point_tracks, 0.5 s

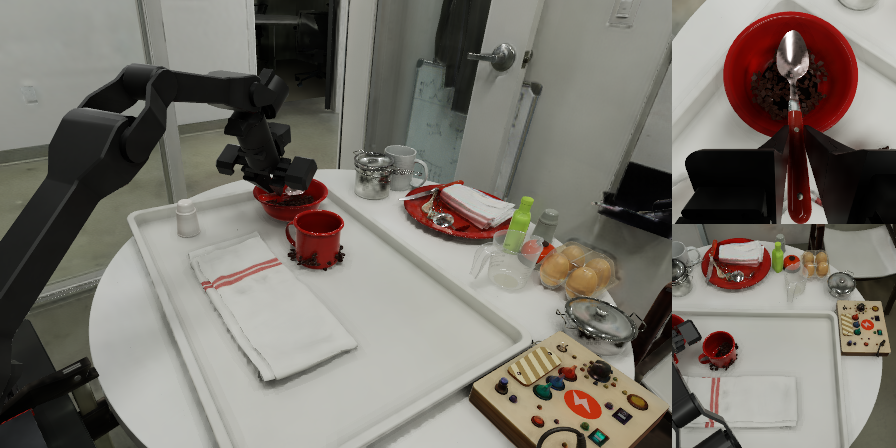R -122 -67 841, 12 56 82, 93 22 -29, 11. Camera 461, 5 -86 -50
0: (258.5, 148.1, 0.743)
1: (268.0, 189.0, 0.845)
2: (281.7, 192.0, 0.836)

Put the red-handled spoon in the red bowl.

0: (259.7, 154.8, 0.752)
1: (265.0, 194.3, 0.856)
2: (286.1, 199.0, 0.842)
